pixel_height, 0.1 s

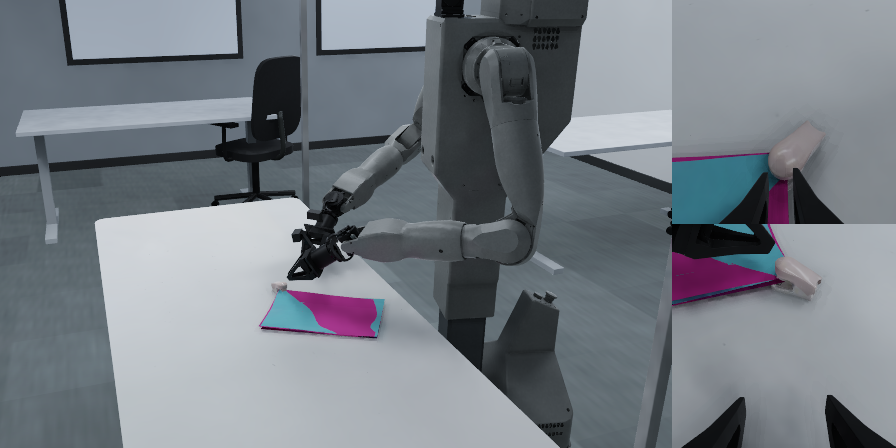R -78 809 1939, -36 52 -77, -91 -1 42, 49. L -126 803 1773, -81 57 15, 18 -1 98, 15. Base. Camera 869, 0 34 94, 100 0 0

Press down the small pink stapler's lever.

R311255060500500500501 L290277063499500499492 B500500500
